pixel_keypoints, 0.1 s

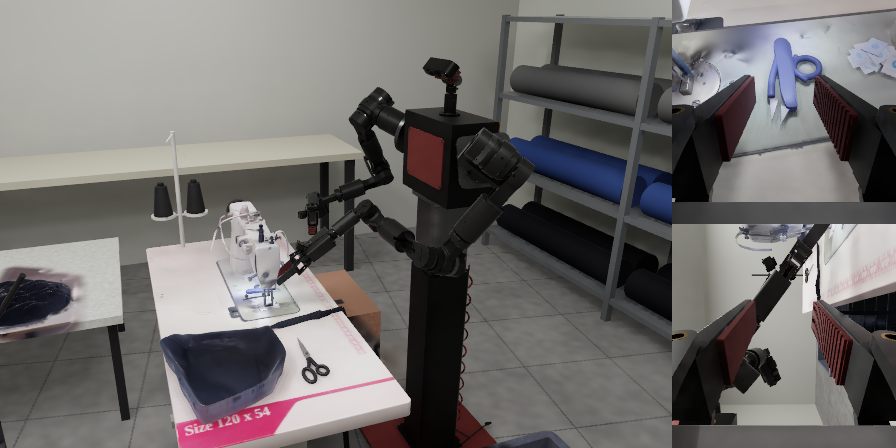R -86 8 2148, 3 35 -94, 0 94 35, 44. L -185 173 1922, -77 63 8, -18 -33 93, 45. Camera 870, 0 -94 -34

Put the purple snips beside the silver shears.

R477486498476488497477517499 L469548500440575503442590498
